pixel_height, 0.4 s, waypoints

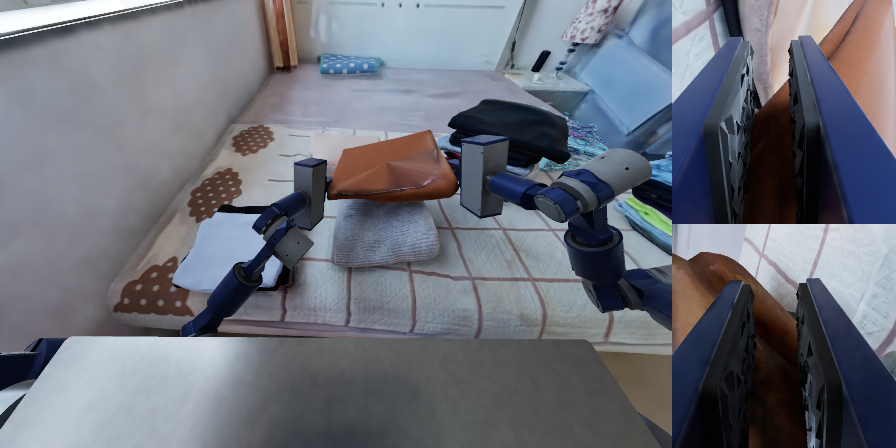R 312 335 492, 2 42 91, 24 88 -41, 11. L -12 405 504, 33 40 85, 7 -91 40, 9. Base. Camera 539, 1 76 65, 100 -2 0

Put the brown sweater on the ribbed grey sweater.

R457170206501501498499 L332187129501501499500 B500500500
